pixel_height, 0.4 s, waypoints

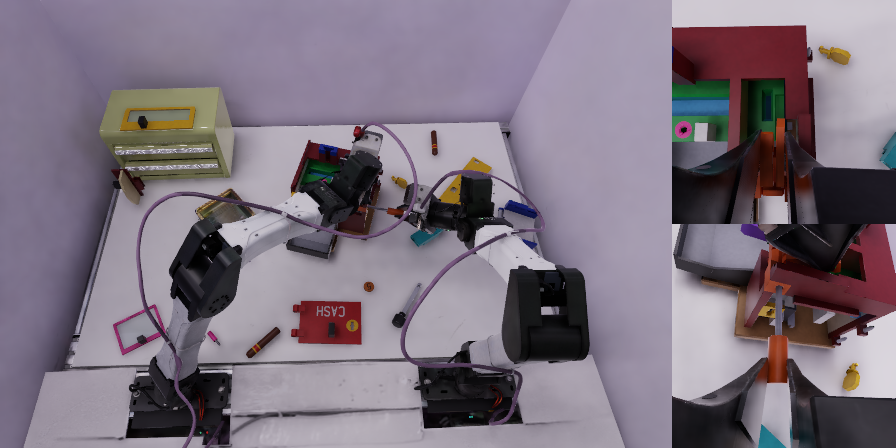R 158 818 517, -86 35 38, 23 -40 89, 16. L 64 798 586, 23 51 83, 96 1 -28, 19. Camera 958, 1 86 51, 100 -1 0

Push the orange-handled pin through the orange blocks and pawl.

R399212139498500500484 L359183160500500500481
